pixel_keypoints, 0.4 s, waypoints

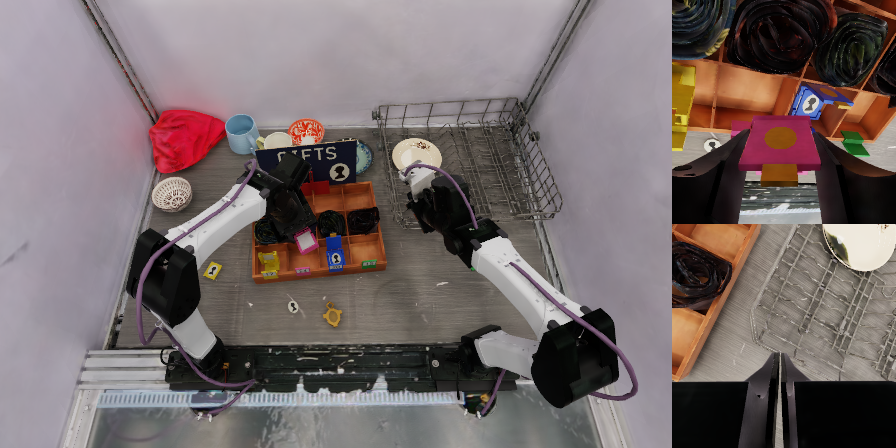R 202 -35 937, -25 -36 90, 83 -56 1, 0. L -85 21 965, 13 23 96, 88 -47 -1, 47. Camera 978, -2 -50 -87

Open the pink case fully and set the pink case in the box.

R632517469602499480609494481 L458502503469517504461521503
